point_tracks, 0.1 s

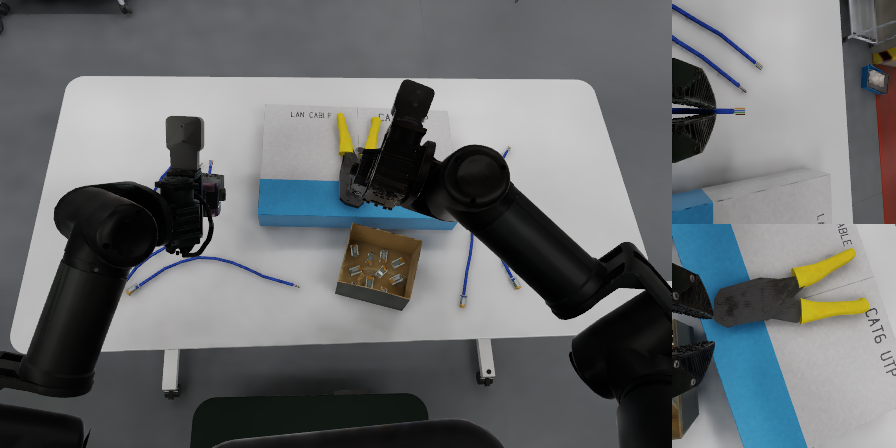R 60 -49 833, -5 12 99, 94 34 1, 22. L -235 -84 880, -9 -29 95, 99 3 11, 4. Camera 862, 6 -40 -92
0: (380.7, 181.5, 0.714)
1: (359.5, 191.5, 0.833)
2: (381.9, 199.8, 0.834)
10: (196.1, 193.3, 0.766)
11: (215.0, 178.8, 0.882)
12: (201.5, 178.3, 0.879)

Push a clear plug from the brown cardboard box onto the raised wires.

0: (389.1, 182.3, 0.711)
1: (367.3, 196.1, 0.829)
2: (389.0, 205.5, 0.828)
10: (193.7, 179.6, 0.736)
11: (212.8, 164.3, 0.851)
12: (201.3, 163.6, 0.849)
